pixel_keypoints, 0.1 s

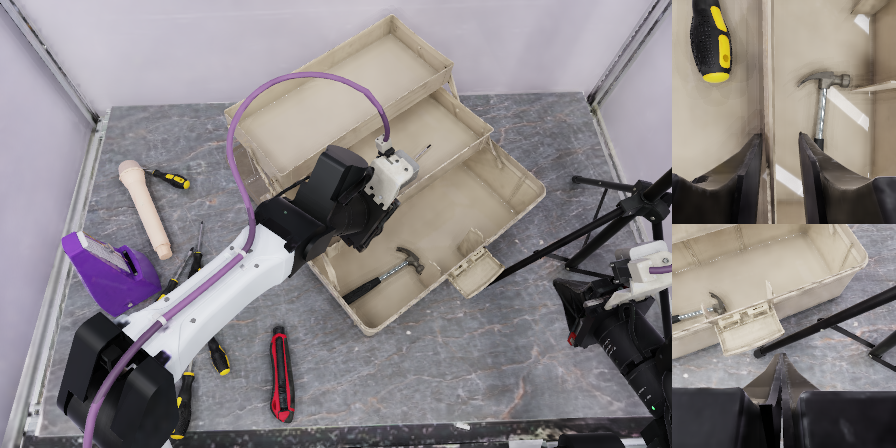R 303 79 624, -25 -67 69, 96 -25 11, 0. L 62 -3 768, 60 -11 79, 62 69 -37, 24. Camera 842, -1 -45 -89

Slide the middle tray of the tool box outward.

R785706500718591500732585500 L493508501545505502530481499
